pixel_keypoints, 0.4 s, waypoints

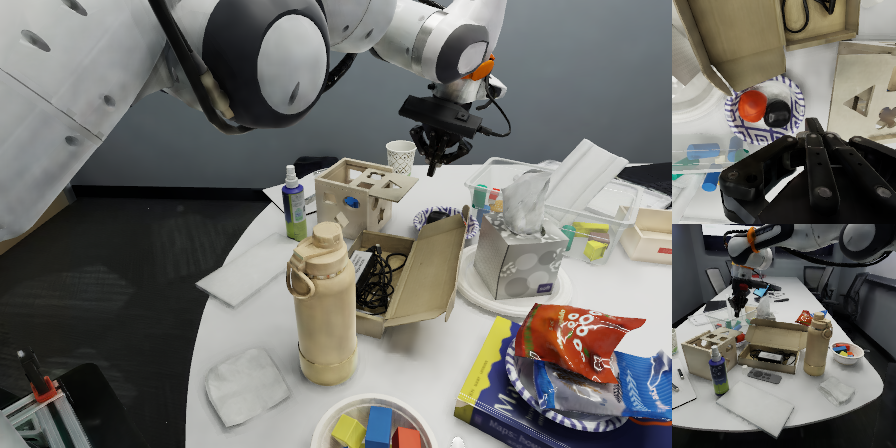R 203 -115 844, -7 73 68, -84 -41 35, 0. Camera 547, -4 -85 -53

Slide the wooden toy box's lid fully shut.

R608361517595436517590433514
